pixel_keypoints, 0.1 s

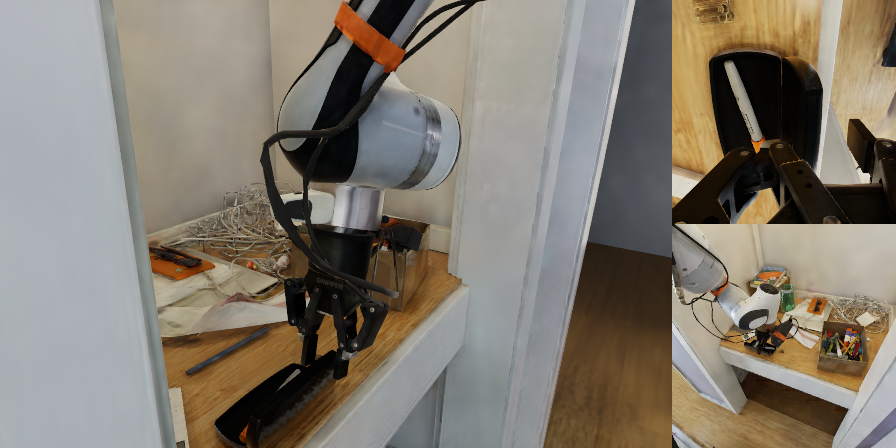R -14 169 552, -13 99 11, 81 17 -56, 45. Camera 413, 0 -94 -33

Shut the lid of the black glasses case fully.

R503565489468694490508721495
